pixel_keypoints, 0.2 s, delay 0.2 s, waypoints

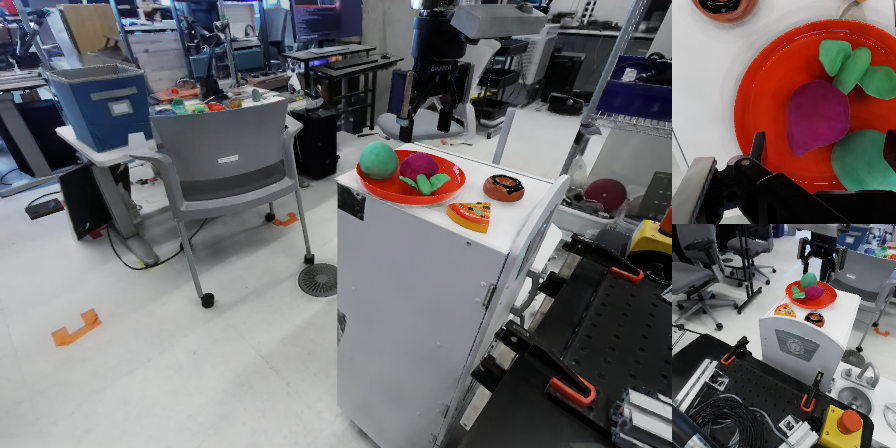R 142 -141 528, 0 83 56, -82 32 -47, 84. Camera 265, 0 -82 -57

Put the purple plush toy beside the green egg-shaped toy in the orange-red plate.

R611186432619317448570335438
